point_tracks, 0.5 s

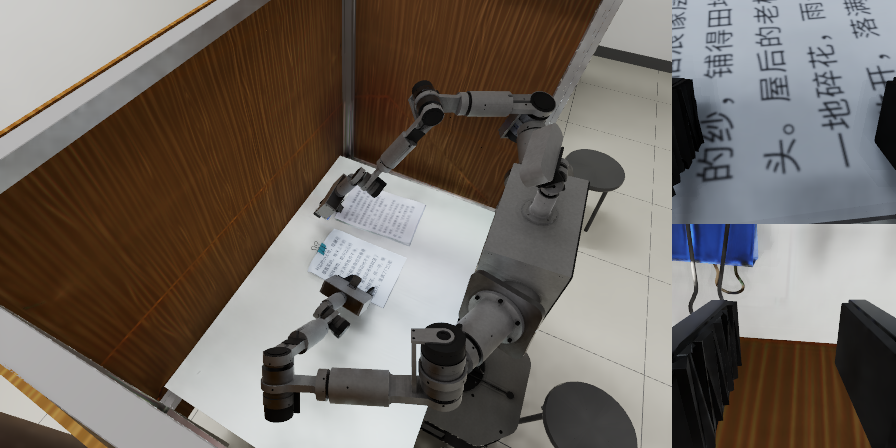R -54 -55 1443, -41 31 86, -44 75 -49, 40. L 83 206 1328, 41 -9 91, 83 45 -33, 72. Camera 1207, 0 -60 -80
0: (334.5, 196.8, 1.341)
1: (324.8, 203.0, 1.458)
2: (317.3, 215.1, 1.429)
10: (346.6, 294.3, 1.220)
11: (372.2, 292.2, 1.313)
12: (349.0, 278.5, 1.344)

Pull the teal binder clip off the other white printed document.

0: (338.1, 214.4, 1.310)
1: (324.4, 218.1, 1.423)
2: (317.5, 231.2, 1.392)
